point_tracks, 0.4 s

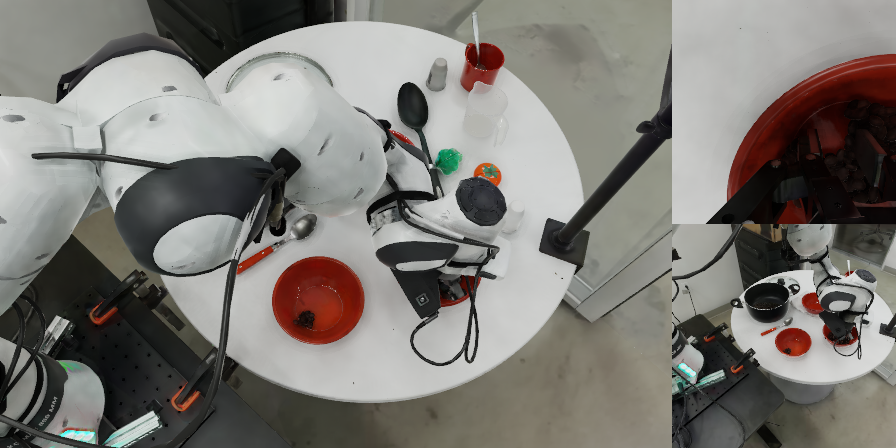R 177 104 990, -3 40 92, -47 -81 34, 32. Camera 950, 0 -46 -89
0: (445.1, 257.7, 0.880)
1: (438.5, 291.6, 0.981)
2: (423.7, 268.1, 0.998)

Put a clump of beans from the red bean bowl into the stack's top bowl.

0: (451.5, 255.4, 0.881)
1: (443.5, 289.0, 0.983)
2: (428.9, 265.5, 0.999)
